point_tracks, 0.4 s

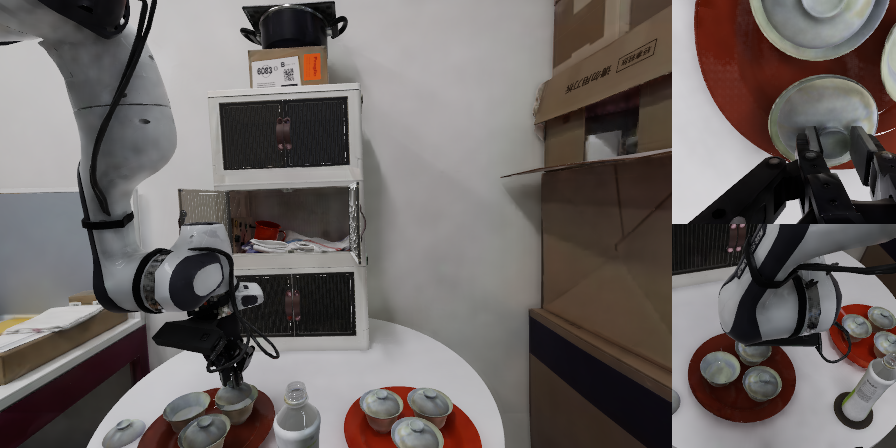R -219 330 612, 10 97 22, -93 2 36, 26. Camera 459, -4 -100 -6
0: (221.6, 329.5, 0.586)
1: (241.1, 381.9, 0.604)
2: (223.9, 378.0, 0.621)

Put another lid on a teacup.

0: (225.3, 334.0, 0.593)
1: (240.1, 383.4, 0.619)
2: (232.6, 381.6, 0.626)
